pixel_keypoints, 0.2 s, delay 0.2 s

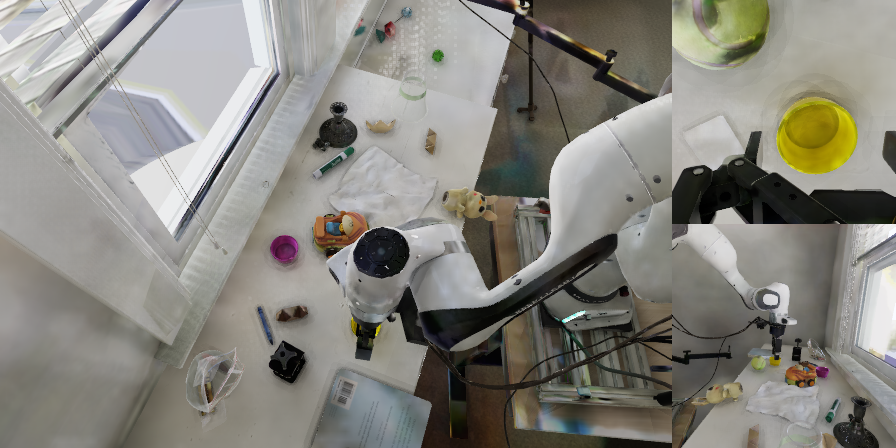R 57 194 883, 0 47 88, -15 87 -46, 87. Camera 915, 0 -45 -89

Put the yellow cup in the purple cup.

R533622507531625497527676518
